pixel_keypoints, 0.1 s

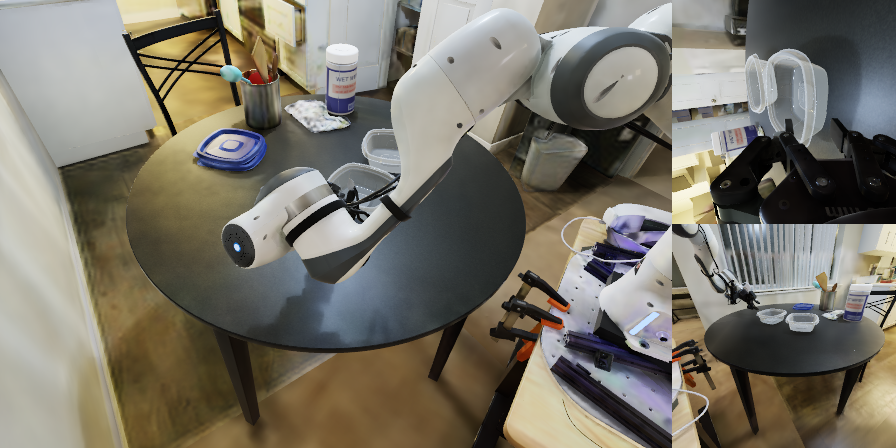R 1 -41 852, 42 -21 88, -24 91 34, 46. Camera 641, 3 -73 -69

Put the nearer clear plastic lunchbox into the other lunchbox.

R478488516506451513499495515
